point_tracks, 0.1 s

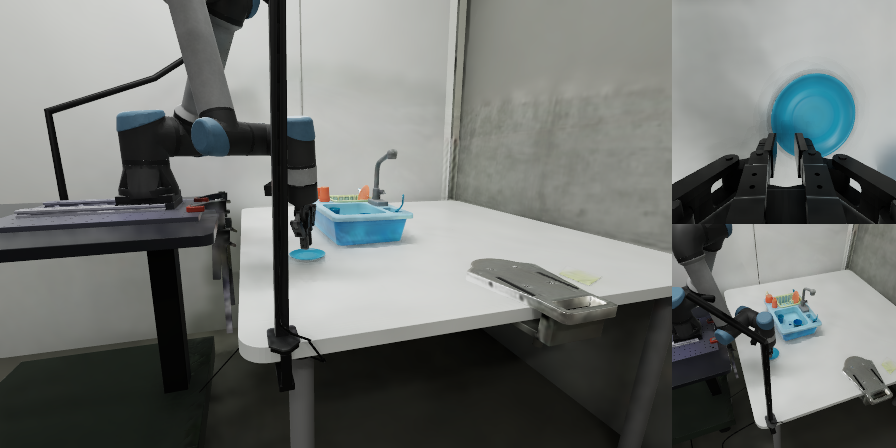R -78 42 832, 3 92 39, 25 -39 89, 17. Camera 290, 1 -97 -23
0: (302.7, 195.9, 0.784)
1: (303.6, 243.3, 0.815)
2: (308.3, 237.1, 0.848)

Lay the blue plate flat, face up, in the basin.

0: (297.1, 198.5, 0.779)
1: (298.8, 246.0, 0.811)
2: (303.6, 239.5, 0.844)
